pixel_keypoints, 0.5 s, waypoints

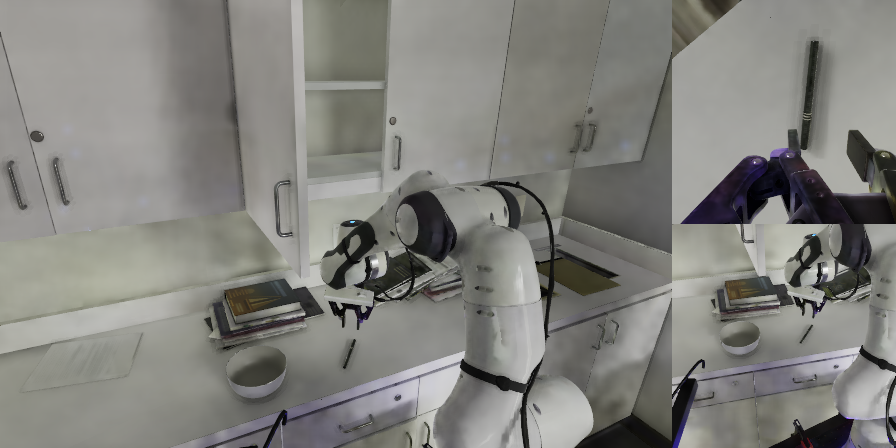R 47 310 1205, 1 91 41, -98 -8 21, 42. Camera 837, 0 -93 -36

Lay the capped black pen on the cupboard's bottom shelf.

R514628528529680518498671528
